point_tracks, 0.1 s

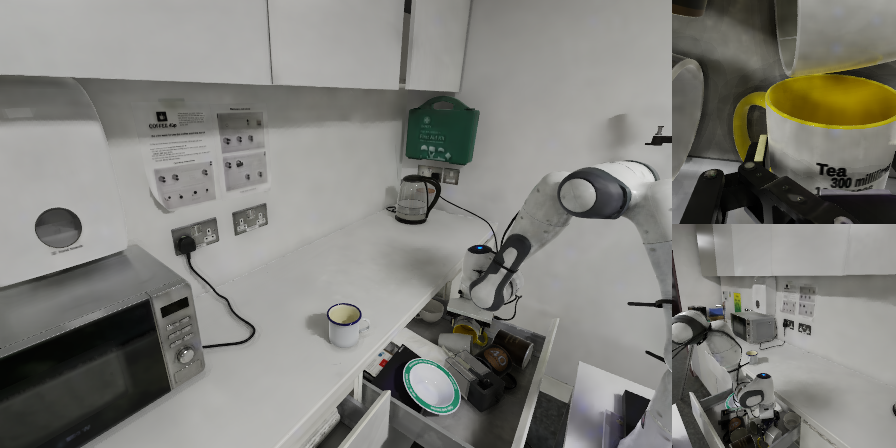R 469 379 1169, 6 89 45, -86 -19 48, 88. Camera 612, 0 -93 -36
0: (470.8, 303.4, 1.115)
1: (482.5, 334.7, 1.143)
2: (451.0, 324.5, 1.194)

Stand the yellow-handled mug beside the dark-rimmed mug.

0: (471.5, 303.5, 1.113)
1: (483.3, 334.8, 1.141)
2: (451.6, 324.6, 1.192)
